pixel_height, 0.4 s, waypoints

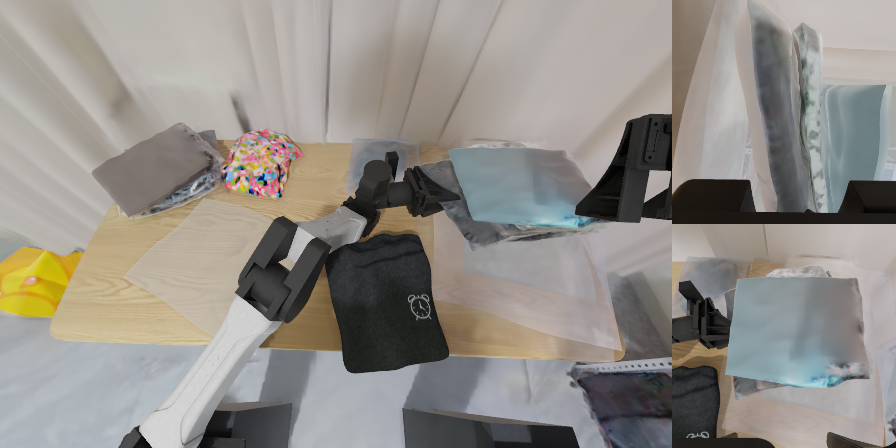R 345 268 191, 2 76 65, 100 0 -3, 73. L 261 475 365, 99 -3 14, -4 -100 7, 18. Camera 571, 0 84 54, 100 0 0

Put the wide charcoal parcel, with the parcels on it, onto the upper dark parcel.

R616212302 L394191149507461504482
